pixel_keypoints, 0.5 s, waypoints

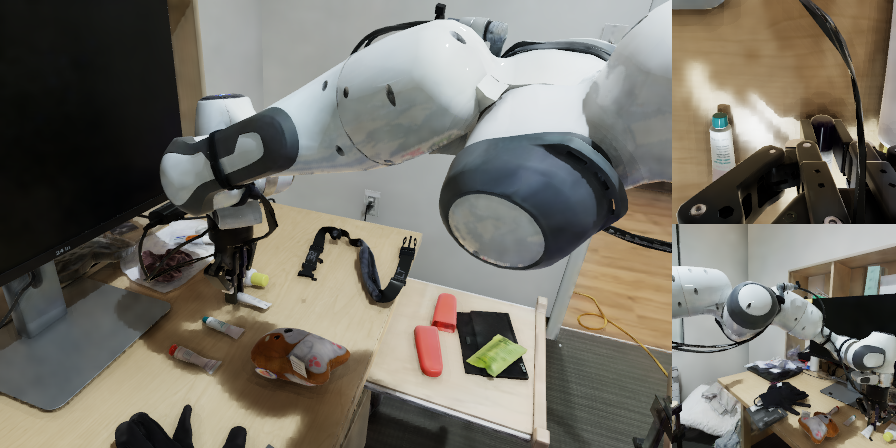R -181 123 827, -5 89 45, 34 -41 85, 17. Camera 519, 5 -88 -46

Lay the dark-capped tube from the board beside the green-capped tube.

R396515499397608508403598491
